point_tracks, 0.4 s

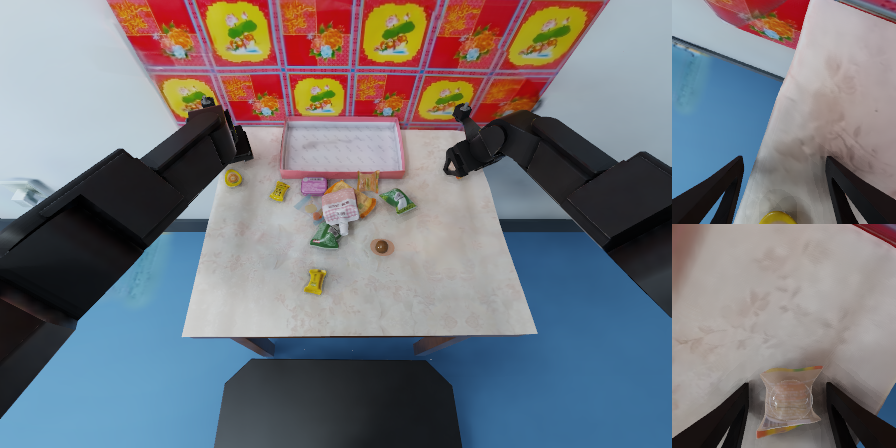R 288 -138 707, -17 19 97, 89 -38 24, 58. L -250 -148 702, -15 18 97, 93 -30 20, 63. Base. Camera 557, 2 -49 -87
0: (492.0, 142.8, 0.591)
1: (444.3, 171.4, 0.698)
2: (470.6, 160.4, 0.716)
10: (217.7, 137.5, 0.585)
11: (247.3, 156.6, 0.710)
12: (211.7, 165.8, 0.694)
base: (0.000, 0.000, 0.000)

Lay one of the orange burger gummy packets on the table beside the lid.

0: (492.2, 142.2, 0.591)
1: (451.3, 168.1, 0.702)
2: (464.1, 162.7, 0.711)
10: (217.7, 137.8, 0.586)
11: (247.2, 156.8, 0.711)
12: (211.7, 166.0, 0.694)
